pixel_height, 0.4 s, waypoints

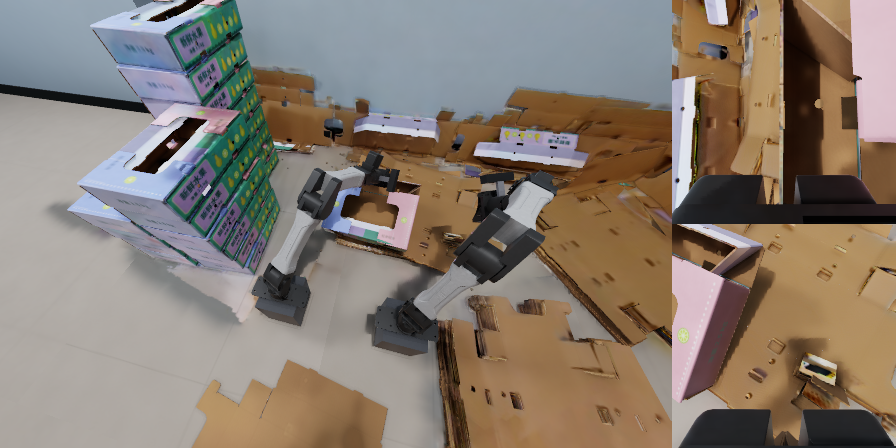R 499 628 442, -10 83 55, 99 1 15, 0. L 203 716 757, 65 58 50, -18 75 -63, 1. Camera 959, 0 83 56, 100 0 0

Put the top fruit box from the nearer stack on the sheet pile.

R476221331 L377186155484502504499
